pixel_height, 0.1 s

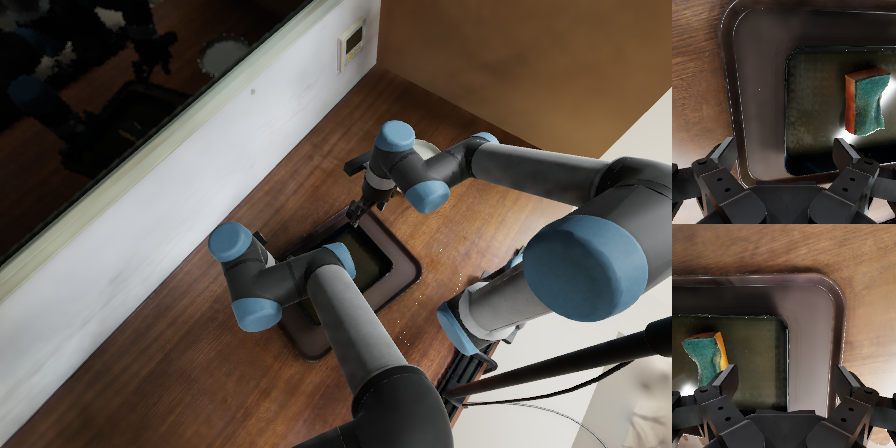R 82 945 498, -14 98 -11, 77 18 61, 85. L -123 948 292, 25 97 -3, 78 -18 61, 85. Camera 1065, 0 89 45, 100 0 0

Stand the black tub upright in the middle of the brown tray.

done
